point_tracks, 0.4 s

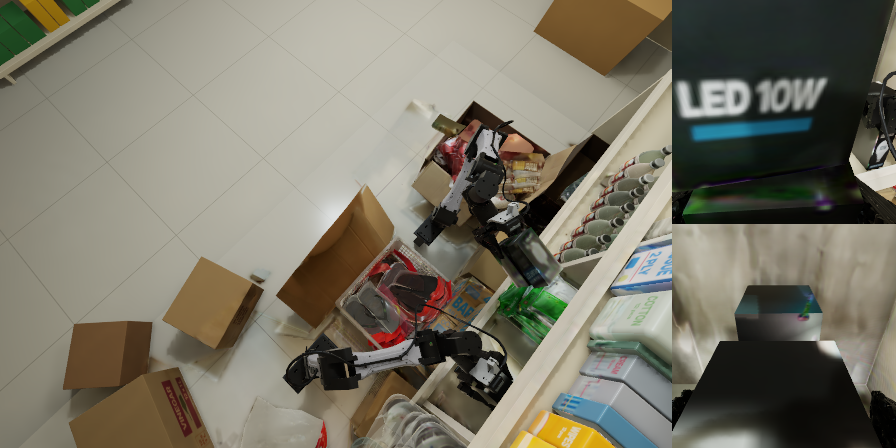R 431 441 891, 71 70 -9, -70 68 -22, 93. L 466 68 902, 49 86 -14, -87 47 -14, 60. Camera 1640, 0 -30 -95
0: (464.5, 356.7, 0.902)
1: (510.5, 373.4, 0.904)
2: (485.3, 406.9, 0.879)
10: (484.8, 211.2, 0.919)
11: (497.5, 256.6, 0.896)
12: (521.2, 242.3, 0.908)

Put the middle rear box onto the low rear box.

0: (464.9, 356.1, 0.904)
1: (510.8, 371.6, 0.907)
2: (486.5, 405.9, 0.881)
10: (484.8, 211.2, 0.919)
11: (498.2, 256.2, 0.897)
12: (520.4, 242.8, 0.907)
